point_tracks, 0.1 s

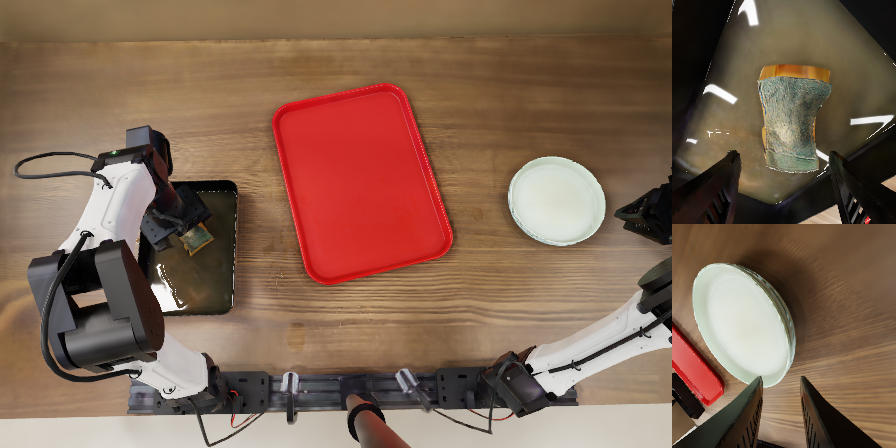R 531 -9 848, -42 6 91, 73 61 30, 30. L -281 14 873, 1 37 93, 78 -59 22, 69. Camera 894, 0 -30 -95
0: (699.8, 214.0, 0.739)
1: (618.2, 210.5, 0.841)
2: (633.3, 227.5, 0.856)
10: (164.1, 205.1, 0.761)
11: (206.8, 217.3, 0.883)
12: (166.6, 245.4, 0.863)

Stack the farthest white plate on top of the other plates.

0: (707.3, 212.6, 0.730)
1: (624.4, 209.7, 0.832)
2: (640.4, 226.4, 0.847)
10: (158.1, 196.5, 0.737)
11: (202.5, 206.0, 0.860)
12: (161.3, 235.4, 0.842)
